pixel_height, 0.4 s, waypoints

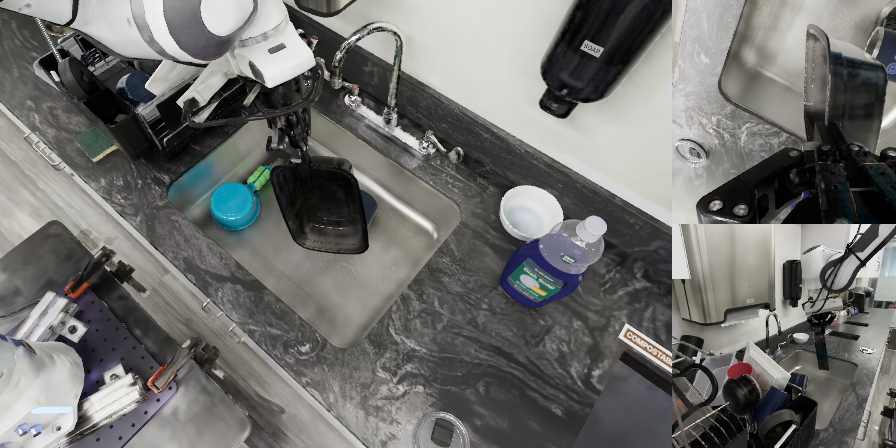R -52 552 396, 23 93 -28, 25 22 94, 3. Camera 781, 0 89 46, 100 0 0

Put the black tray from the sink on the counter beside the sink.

R380213220447468498497
